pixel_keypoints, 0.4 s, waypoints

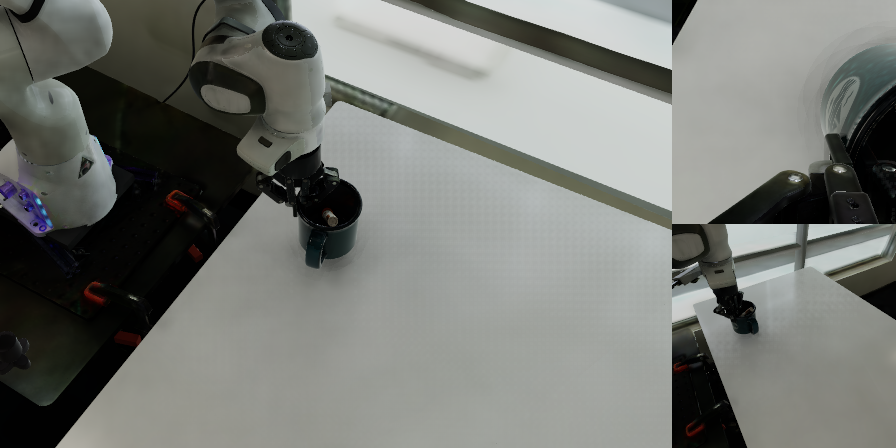R -59 -25 1385, -1 58 81, 100 -6 5, 7. Camera 1214, 0 -59 -81

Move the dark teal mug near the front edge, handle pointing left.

R458417487456493486467487489
